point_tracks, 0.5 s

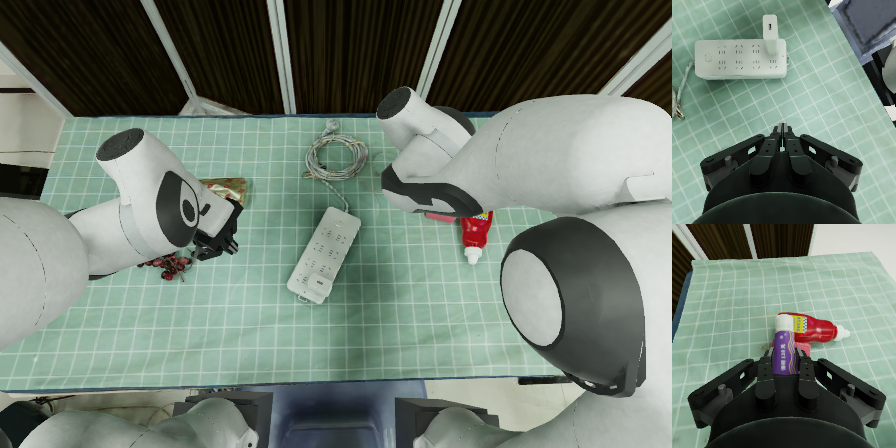R 278 -84 863, 55 38 74, -10 92 -39, 32. L -224 48 768, 21 48 85, -45 82 -35, 1. Camera 852, 2 -38 -92
0: (435.1, 163.7, 0.773)
1: (452.3, 179.4, 0.873)
2: (452.9, 198.5, 0.853)
10: (200.6, 218.8, 0.665)
11: (227.5, 250.9, 0.764)
12: (233.1, 242.4, 0.772)

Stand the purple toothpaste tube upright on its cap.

0: (443.5, 157.2, 0.754)
1: (455.9, 180.1, 0.853)
2: (456.0, 187.7, 0.845)
10: (200.6, 218.8, 0.666)
11: (227.7, 250.6, 0.764)
12: (232.9, 242.7, 0.772)
